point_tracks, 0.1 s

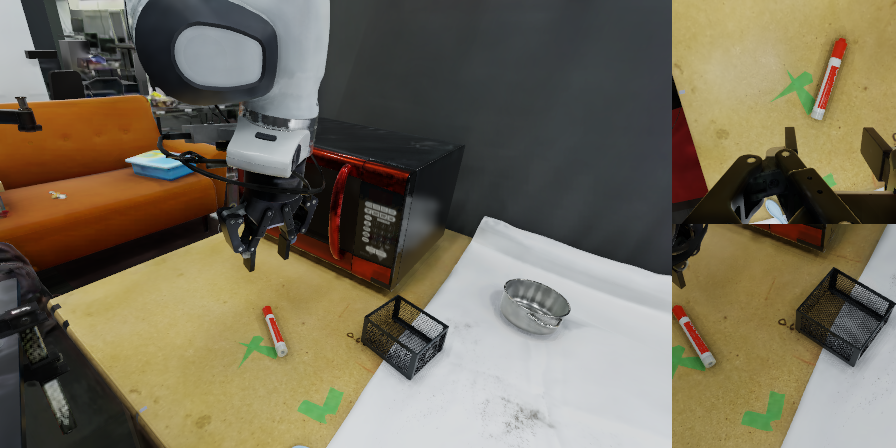R -103 48 489, -18 82 54, 76 -23 61, 52. Camera 466, 8 -89 -45
0: (273.0, 184.6, 0.425)
1: (243.7, 264.4, 0.467)
2: (287.2, 250.0, 0.511)

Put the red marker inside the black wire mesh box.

0: (285.8, 235.7, 0.463)
1: (257.3, 297.6, 0.519)
2: (300.9, 287.9, 0.550)
